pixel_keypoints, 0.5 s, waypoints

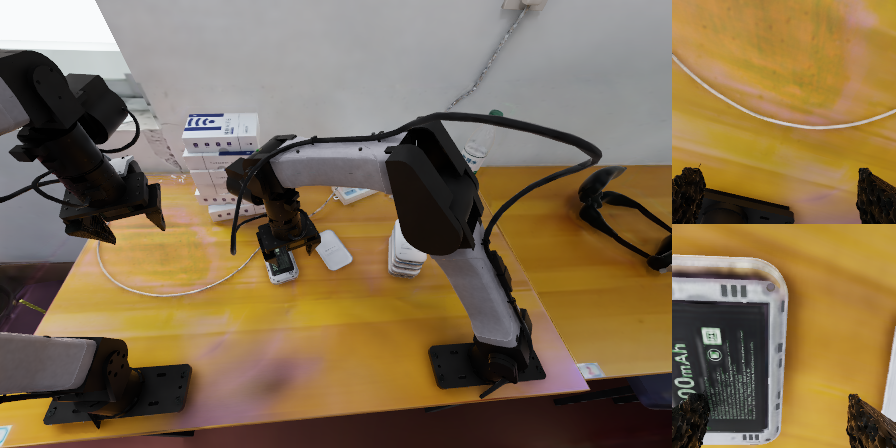R -95 70 607, 1 66 75, 91 -31 26, 70. L -338 10 469, -5 62 78, 92 -27 27, 76. Camera 553, 6 -62 -78

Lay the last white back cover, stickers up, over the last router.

R483470492463539491502514506 L256430500331499498271521501
